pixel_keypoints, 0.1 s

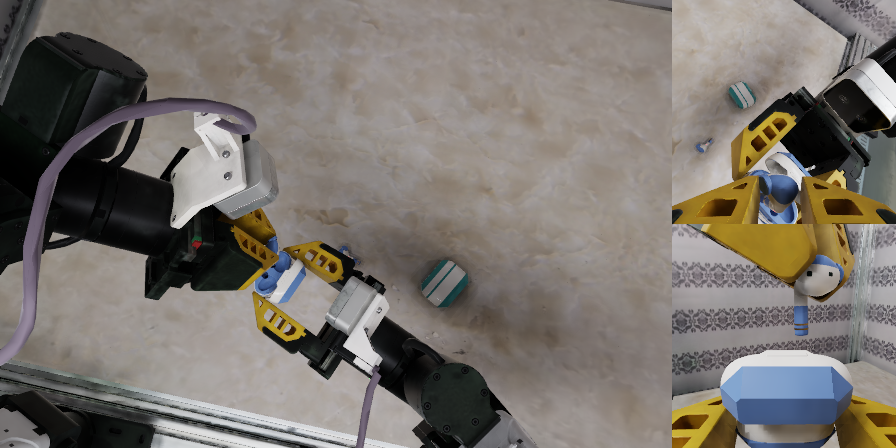R -55 50 542, -82 -58 -6, 56 -81 19, 44. L -60 20 483, 78 25 57, 17 79 -59, 16. Camera 779, -1 -24 -97

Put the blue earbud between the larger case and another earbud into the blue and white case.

R545687500425615502458545498 L287481504430560507426515502
